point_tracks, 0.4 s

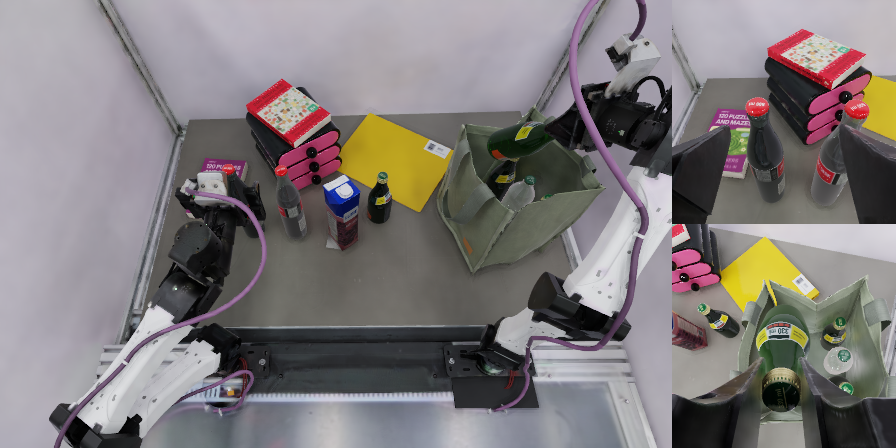R 383 -172 671, -32 -52 79, 94 -24 22, 27. L -207 -78 781, 0 -90 44, 100 -1 -3, 85. Camera 959, -4 -49 -87
0: (622.3, 149.0, 0.576)
1: (547.9, 126.1, 0.666)
2: (570.4, 120.9, 0.676)
10: (224.7, 239.9, 0.728)
11: (258.4, 184.2, 0.779)
12: (206.2, 185.1, 0.782)

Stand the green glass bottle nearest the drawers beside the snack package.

0: (608.4, 132.9, 0.529)
1: (539.1, 94.6, 0.604)
2: (549.7, 90.9, 0.608)
10: (224.7, 239.8, 0.728)
11: (258.6, 184.2, 0.779)
12: (205.9, 185.1, 0.782)
